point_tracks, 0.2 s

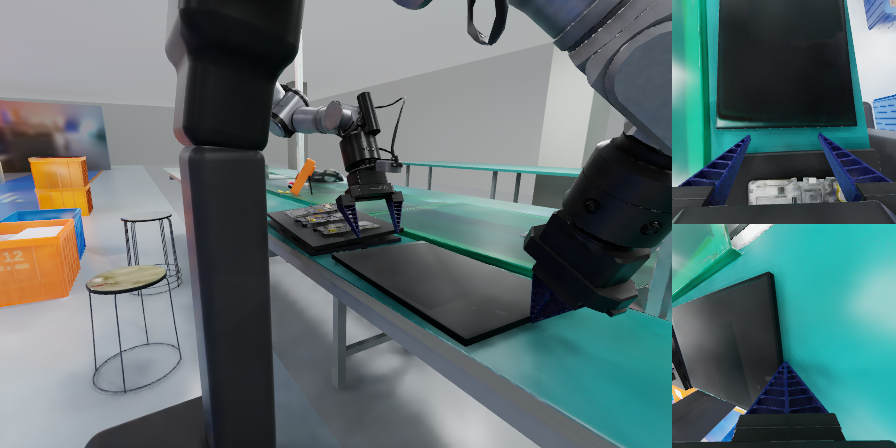R 266 122 440, -2 76 65, 33 62 -71, 0. L 96 16 752, 22 95 -23, -89 9 -45, 102. Camera 232, 0 -97 -23
0: (582.9, 252.8, 0.361)
1: (531.8, 310.6, 0.447)
2: (543.4, 322.9, 0.432)
10: (365.7, 182.5, 0.780)
11: (355.3, 234.2, 0.724)
12: (400.1, 228.6, 0.780)

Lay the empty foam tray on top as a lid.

0: (587.2, 253.2, 0.357)
1: (534.9, 311.7, 0.442)
2: (546.8, 324.2, 0.428)
10: (365.7, 182.5, 0.780)
11: (355.1, 234.2, 0.724)
12: (400.3, 228.5, 0.780)
